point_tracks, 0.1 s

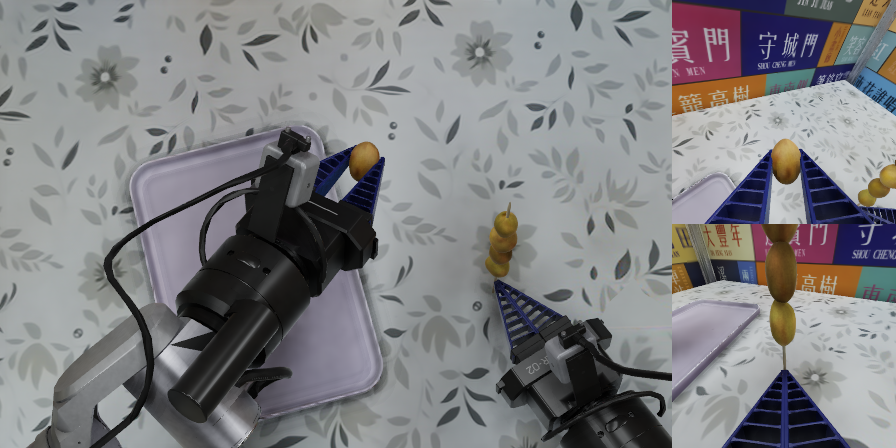R 169 66 1115, -52 -75 40, 85 -51 14, 2. L 27 -59 992, 53 -67 52, 85 41 -34, 26. Camera 1151, 0 -26 -97
0: (572.6, 384.2, 1.067)
1: (492.6, 294.4, 1.114)
2: (510.2, 283.3, 1.117)
10: (292.3, 249.3, 0.930)
11: (387.0, 169.5, 0.985)
12: (343.5, 149.7, 1.000)

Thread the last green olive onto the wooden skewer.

0: (572.4, 384.2, 1.067)
1: (493.1, 293.9, 1.114)
2: (509.3, 283.8, 1.117)
10: (308.2, 252.4, 0.923)
11: (409.3, 166.2, 0.961)
12: (372.2, 145.1, 0.976)
